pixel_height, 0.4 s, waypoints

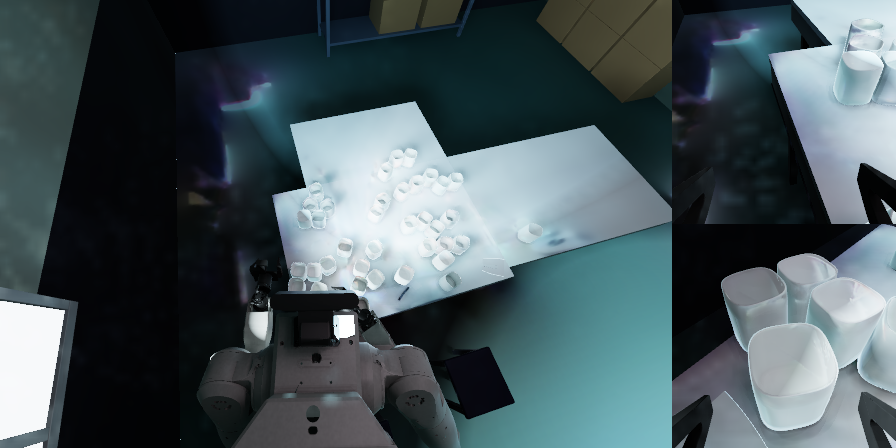R -22 1237 226, -76 42 50, 56 0 83, 89. L -296 1172 377, -3 37 93, 100 2 3, 89. Camera 1348, 1 90 43, 100 -1 0

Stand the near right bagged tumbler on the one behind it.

R320291078501501500501
